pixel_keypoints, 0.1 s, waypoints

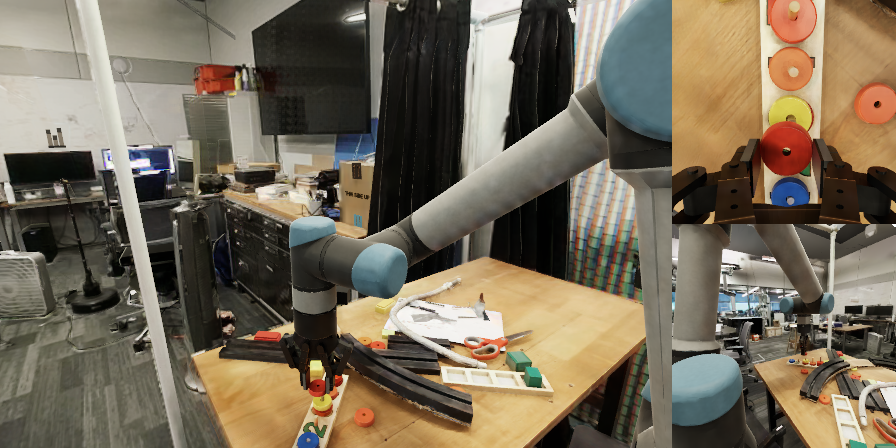R -34 287 640, 2 97 25, 97 5 -25, 33. Camera 524, -2 -97 -25

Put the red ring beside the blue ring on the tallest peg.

R496604626493682614502684628
